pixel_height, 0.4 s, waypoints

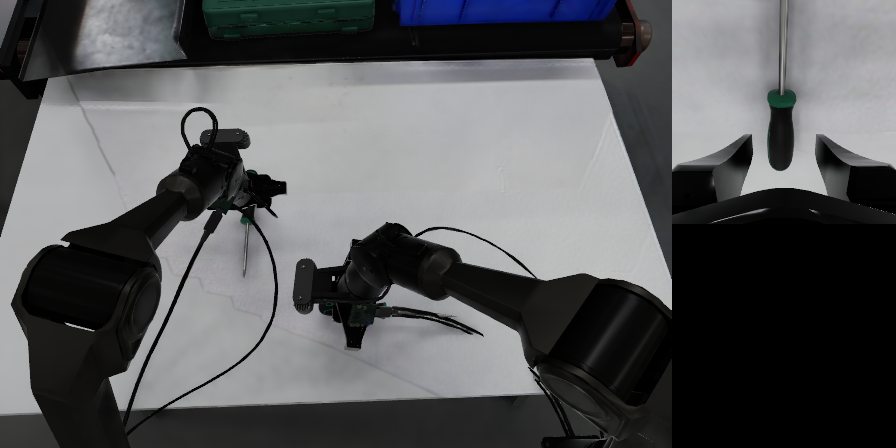R 6 752 216, -20 98 0, -7 -2 -100, 30. L -169 739 411, -2 94 35, -100 0 -4, 58. Camera 790, -1 90 44, 100 1 0

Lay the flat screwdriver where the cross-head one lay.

R375274075501529500470 L215194100499500500501
